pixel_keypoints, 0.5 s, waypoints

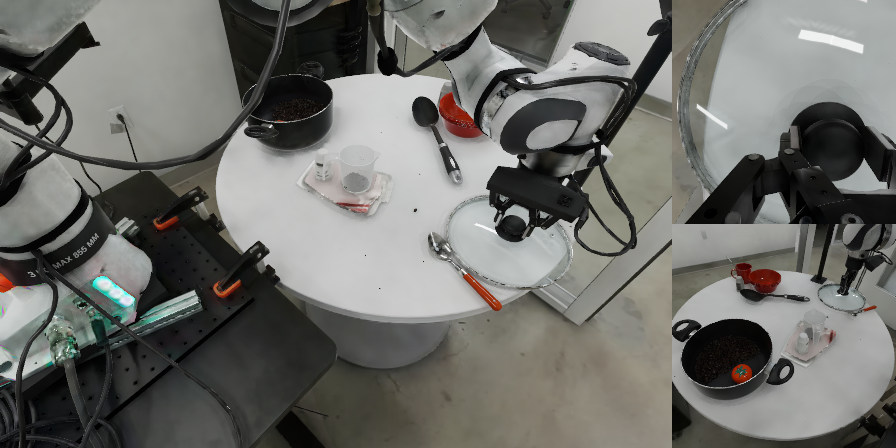R 350 5 714, 3 66 75, -79 -44 42, 48. Camera 604, -4 -65 -76

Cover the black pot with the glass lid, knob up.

R699438504682509518669500493
